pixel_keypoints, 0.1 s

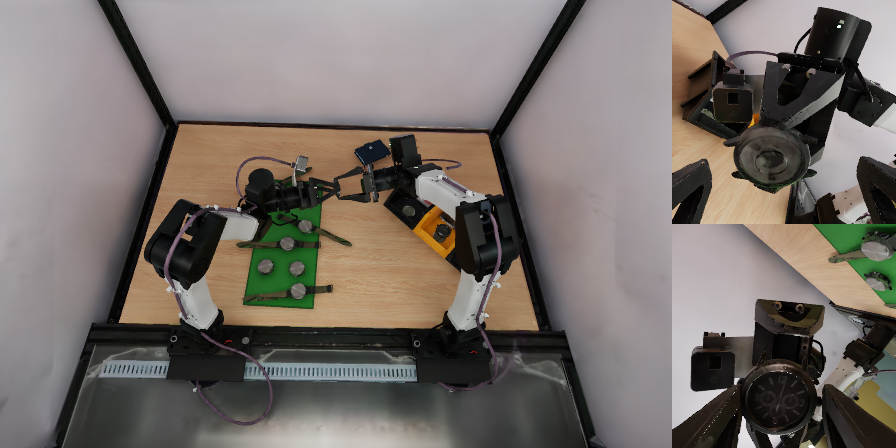R 13 -93 945, -97 18 14, 20 97 13, 47. L -9 -85 934, 97 -19 16, 16 -3 -99, 88. Camera 972, 3 -50 -87

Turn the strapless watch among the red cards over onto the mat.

R551433500502430501507462499 L452460507502442504494451511
